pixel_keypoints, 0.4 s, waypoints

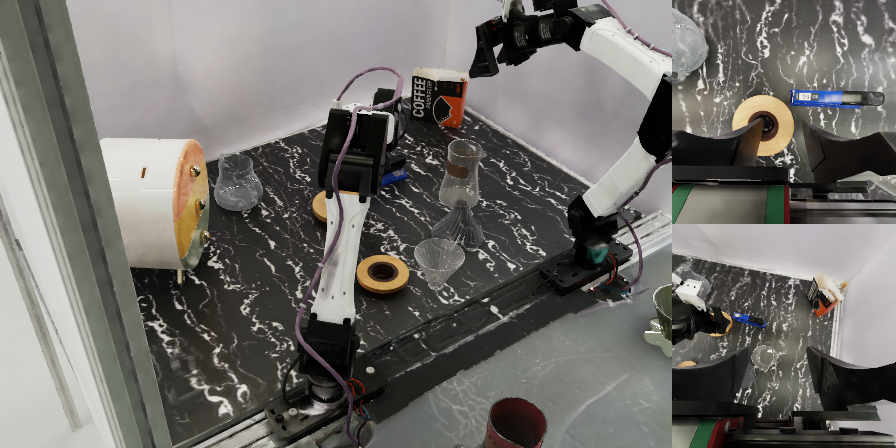R 310 -332 1442, -60 -3 80, 72 -45 53, 89. L 37 -104 1529, -37 15 92, 86 -31 40, 60. Camera 938, 0 -79 -62

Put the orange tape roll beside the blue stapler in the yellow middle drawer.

R698244500 L540421507533431508500448506
